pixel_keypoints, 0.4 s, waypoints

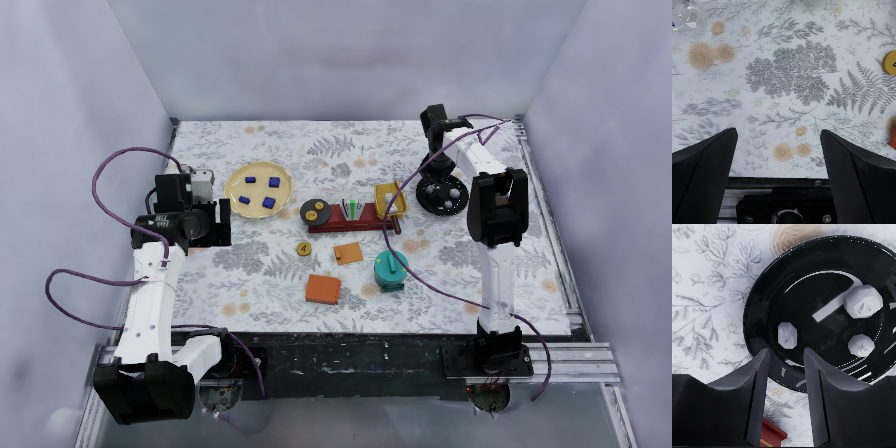R 277 -126 1117, 26 20 94, 76 56 -33, 28. L -280 26 884, 2 -8 100, 100 -1 -2, 68. Camera 968, -2 -50 -87

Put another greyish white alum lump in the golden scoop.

R594424524589439521601448524 L357528500397517500357518500
